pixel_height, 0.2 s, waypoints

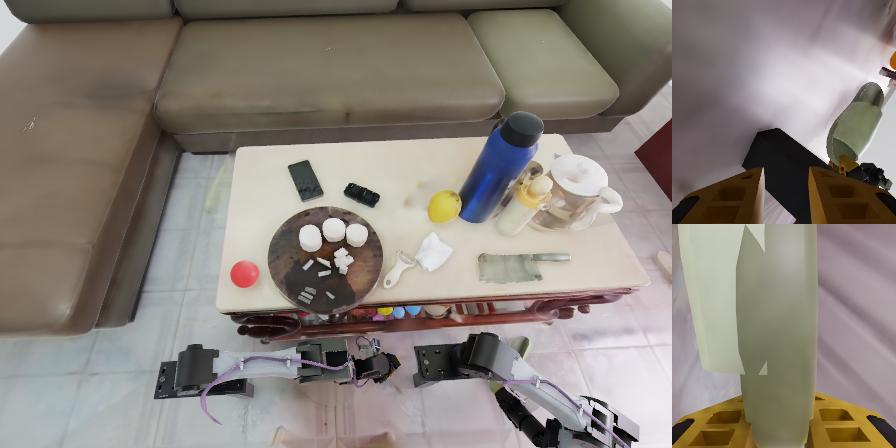R 555 1226 80, -10 75 65, 57 58 -58, 16. L 205 1219 167, 78 61 16, 49 -74 46, 19. Camera 1290, 0 85 53, 100 0 0

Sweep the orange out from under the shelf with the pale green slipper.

R529404099475485470484 L395366072500500500499
